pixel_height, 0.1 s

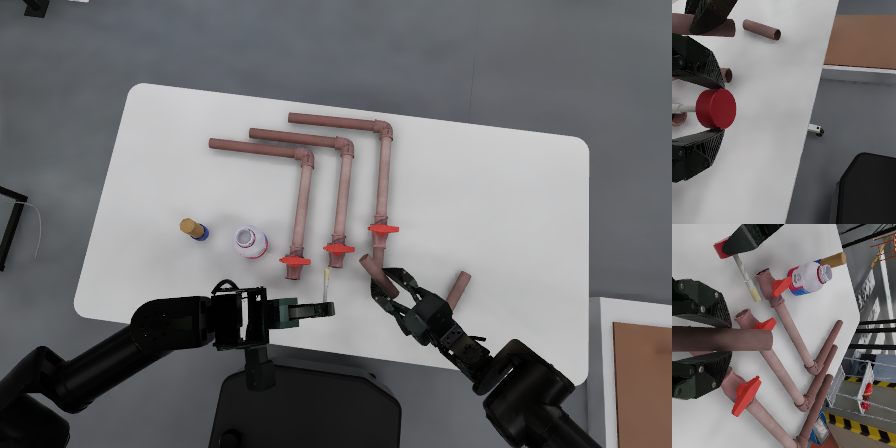R 93 853 66, -55 57 61, 74 0 67, 25. L -23 892 2, 62 78 7, -78 63 -5, 42. Camera 964, 0 98 21, 100 0 0

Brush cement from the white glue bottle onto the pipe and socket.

R380277112500500500475 L325309064503502502458
